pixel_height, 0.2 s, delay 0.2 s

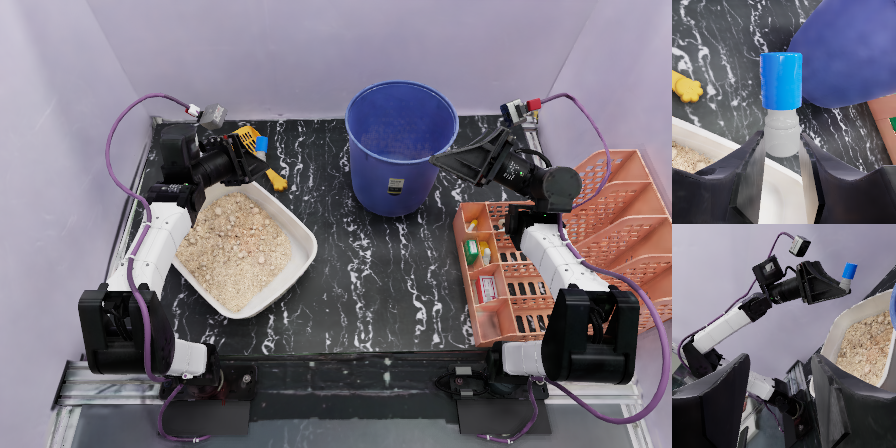R 177 596 488, -88 -25 40, 7 77 63, 46. L -169 726 579, 56 36 75, 78 -52 -34, 23. Camera 972, -1 86 51, 100 1 0

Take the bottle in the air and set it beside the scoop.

R443156376499502501501 L204159196475460550477
